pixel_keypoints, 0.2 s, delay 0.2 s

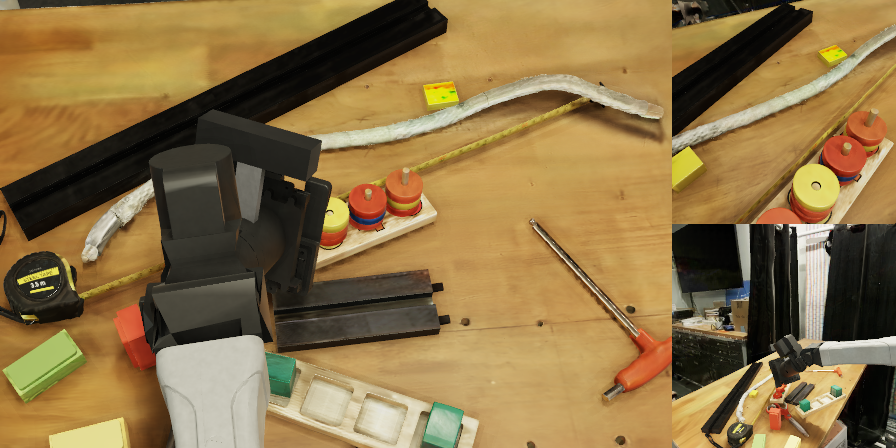R -47 15 830, 31 -37 88, 94 28 -21, 48. Camera 777, 0 -53 -85

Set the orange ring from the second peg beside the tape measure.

R398603522415503520486537520
